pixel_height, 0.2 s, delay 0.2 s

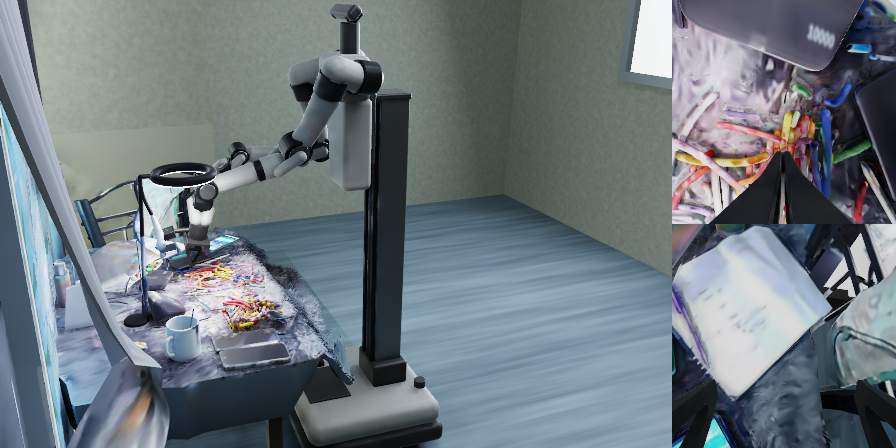R -503 685 2092, -73 67 -13, -34 -20 92, 89. L -434 783 1806, -25 97 4, -30 -12 94, 2. Base. Camera 835, 0 34 94, 100 0 0

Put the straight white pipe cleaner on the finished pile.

R187202150500500500500 L193262051501500500498 B500500500
